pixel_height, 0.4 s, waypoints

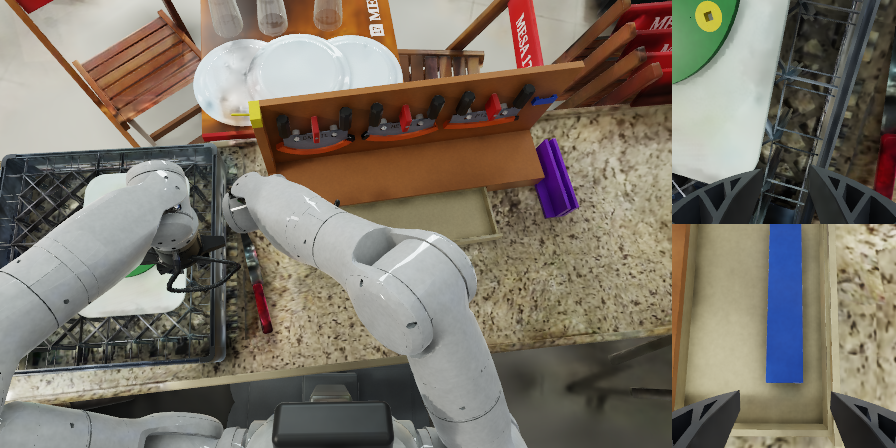R -23 872 248, 38 92 6, 15 0 -99, 49. L -268 797 163, -14 98 -14, 94 18 28, 36. Camera 974, 1 95 30, 100 -1 0

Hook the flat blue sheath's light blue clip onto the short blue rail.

R324239075500500500492 L189268176500500500501
